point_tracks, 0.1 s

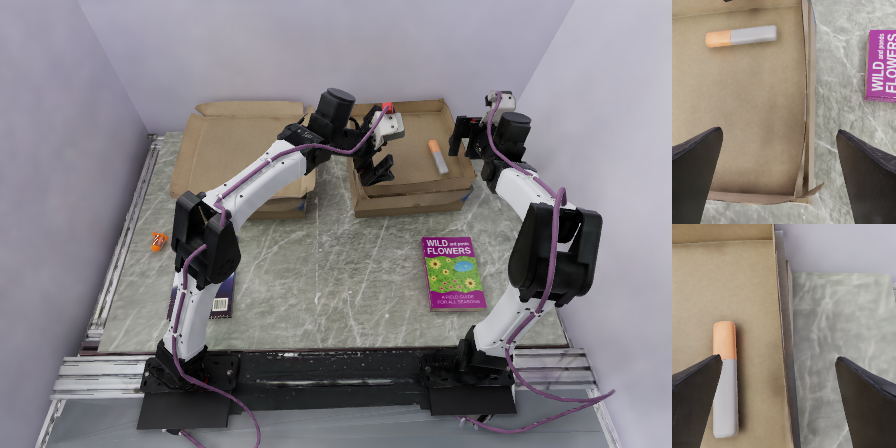R 347 -222 918, -4 -63 77, 100 -2 4, 87. L 116 -150 809, 89 3 46, 14 93 -33, 87. Camera 858, 2 -52 -86
0: (486.5, 161.7, 0.825)
1: (449.1, 139.0, 0.916)
2: (489.4, 138.6, 0.920)
10: (340.6, 152.1, 0.754)
11: (391.1, 179.4, 0.791)
12: (382.2, 138.9, 0.827)

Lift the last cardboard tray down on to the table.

0: (475.5, 159.2, 0.808)
1: (438.2, 135.1, 0.896)
2: (479.1, 136.2, 0.904)
10: (322.7, 156.9, 0.776)
11: (372.1, 179.4, 0.826)
12: (356.7, 143.6, 0.868)
